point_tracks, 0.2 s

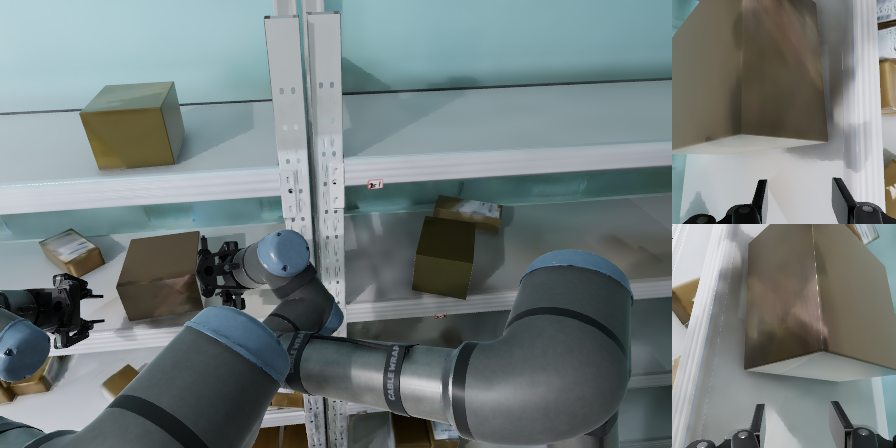R -250 125 932, -56 26 79, -16 -97 20, 48. L -492 175 893, 25 15 96, 13 97 -19, 47. Camera 696, -2 -83 -55
0: (241.0, 272.4, 0.837)
1: (221.1, 297.8, 0.925)
2: (217.7, 266.5, 0.939)
10: (45.3, 311.5, 0.778)
11: (97.4, 325.7, 0.887)
12: (96.5, 292.8, 0.899)

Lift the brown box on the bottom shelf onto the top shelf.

0: (237.6, 279.2, 0.834)
1: (218.4, 305.2, 0.920)
2: (215.0, 273.8, 0.936)
10: (52.8, 313.8, 0.772)
11: (100.2, 329.6, 0.881)
12: (99.4, 296.8, 0.896)
